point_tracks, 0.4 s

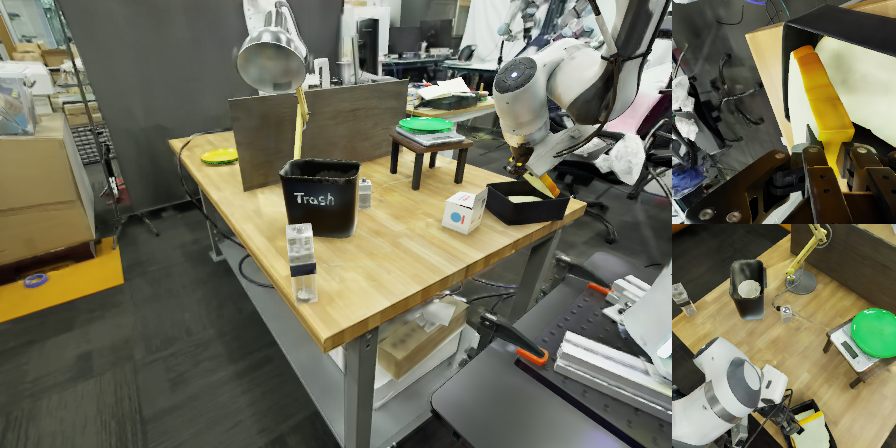R 506 -141 853, 55 38 75, -74 63 22, 15. Camera 445, -2 -87 -49
0: (528.0, 142.9, 0.763)
1: (539.2, 164.5, 0.849)
2: (527.4, 173.6, 0.857)

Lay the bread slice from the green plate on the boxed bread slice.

0: (525.9, 151.5, 0.774)
1: (534.2, 174.4, 0.862)
2: (527.5, 179.5, 0.867)
